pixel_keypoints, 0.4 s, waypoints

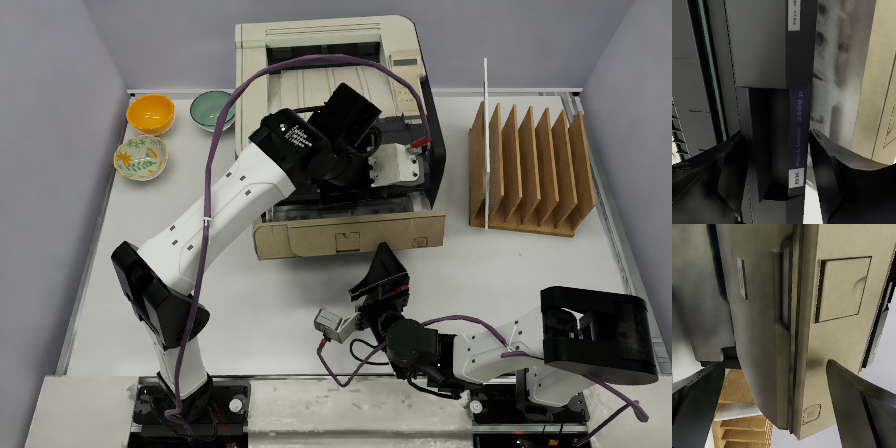R 76 70 881, -40 -76 52, 0 -57 -82, 82. L 17 -75 830, 39 6 92, 9 99 -11, 47. Camera 958, 0 -50 -87

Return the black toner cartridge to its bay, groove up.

R579650520549589525547545530 L469417551501465540498433544
